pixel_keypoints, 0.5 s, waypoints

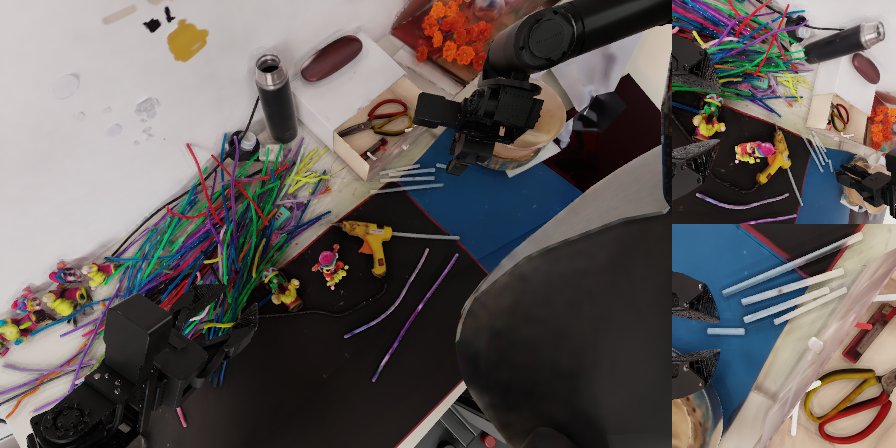R 254 -141 798, -1 12 99, 23 -96 12, 27. L -145 110 534, 36 -36 86, 86 48 -16, 49. Camera 754, 0 -31 -95

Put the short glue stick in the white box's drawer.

R630386535610421531612404528 L343692500423630499382593501
